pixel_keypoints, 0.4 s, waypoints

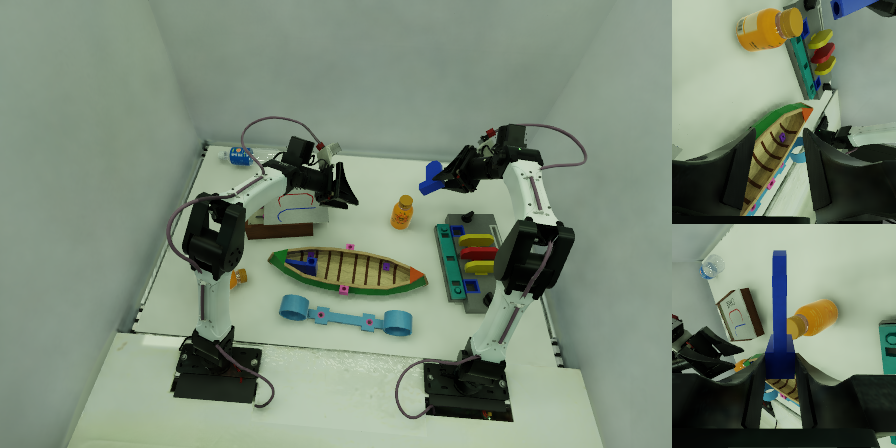R 292 -122 977, -54 -8 84, 63 62 47, 28. L 36 -61 976, 86 17 49, 51 -16 -84, 49. Camera 944, 2 -56 -83

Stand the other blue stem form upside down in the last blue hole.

R654467499628474530636474508 L442499460482538468476511470
